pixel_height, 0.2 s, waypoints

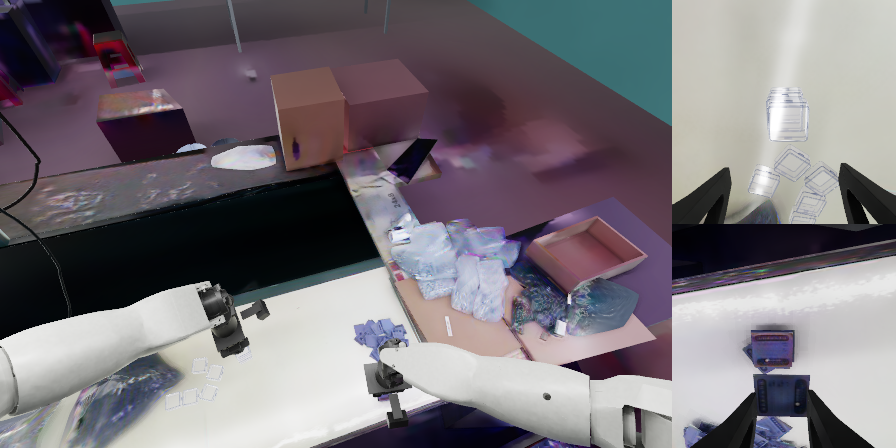R 122 912 218, -1 100 0, -99 -1 -13, 31. L -260 850 312, 0 100 1, 48 1 -88, 67. Base. Camera 980, 0 77 63, 100 0 0

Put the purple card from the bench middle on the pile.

R384385068500500500495 L234339130500500500501 B500500500
